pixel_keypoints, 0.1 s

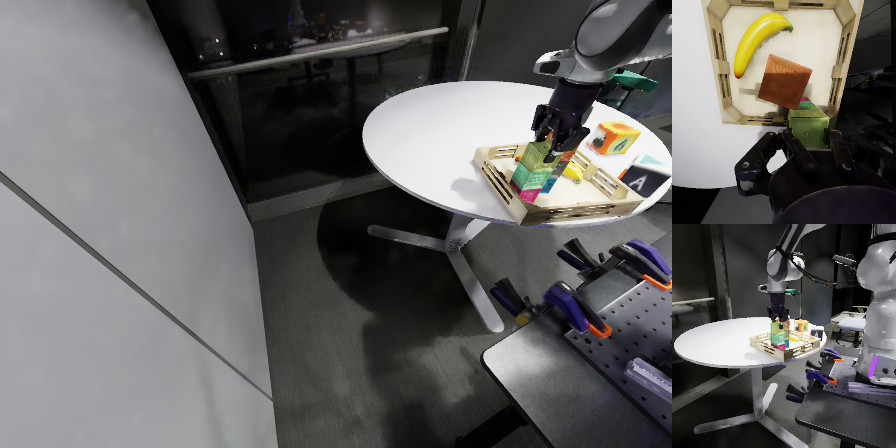R 502 -172 654, 8 69 72, 9 71 -70, 49. Camera 543, -8 -69 -72

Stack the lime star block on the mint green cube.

R732319499700389482710400516
